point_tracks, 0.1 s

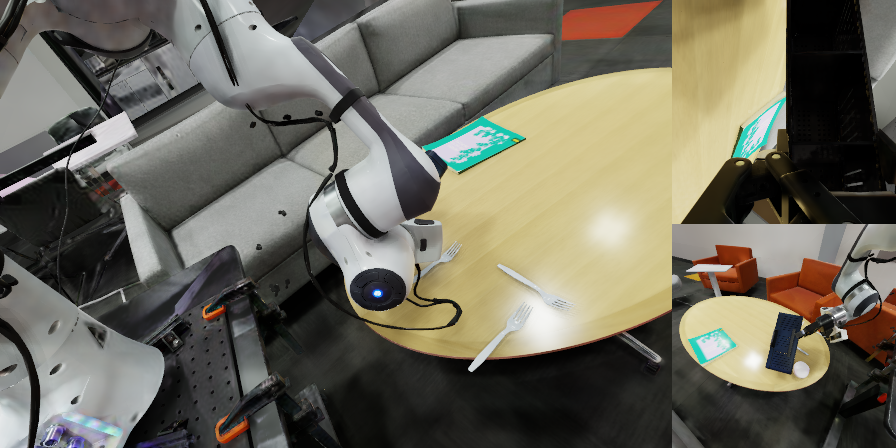R 120 -39 730, 19 -34 92, -72 -69 -10, 62. Camera 618, -33 -72 -60
0: (389.1, 225.3, 0.619)
1: (405.3, 219.3, 0.734)
2: (378.5, 192.6, 0.725)

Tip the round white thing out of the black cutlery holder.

0: (385.3, 197.8, 0.608)
1: (393.9, 201.6, 0.724)
2: (383.2, 184.8, 0.723)
